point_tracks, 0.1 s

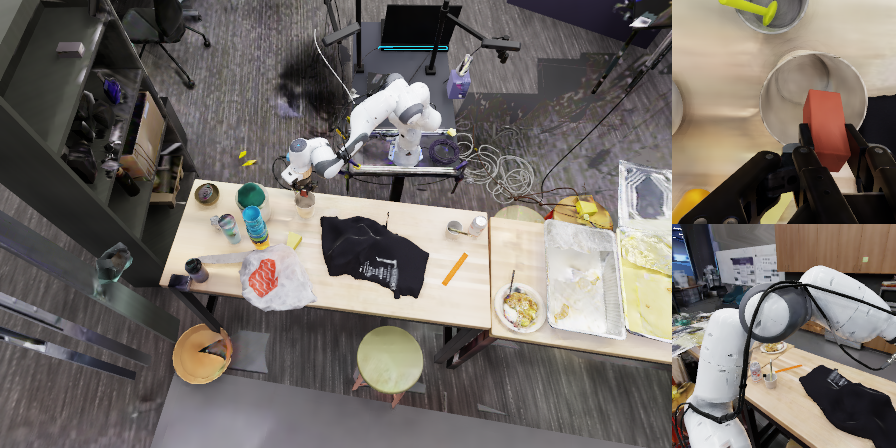R -150 -148 2014, 0 48 87, 99 9 -5, 28. Camera 1897, 0 -47 -88
0: (302.2, 177.5, 1.909)
1: (299.0, 191.9, 2.015)
2: (309.1, 192.7, 2.013)

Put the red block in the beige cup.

0: (301.8, 178.1, 1.912)
1: (301.4, 192.6, 2.018)
2: (305.7, 193.0, 2.017)
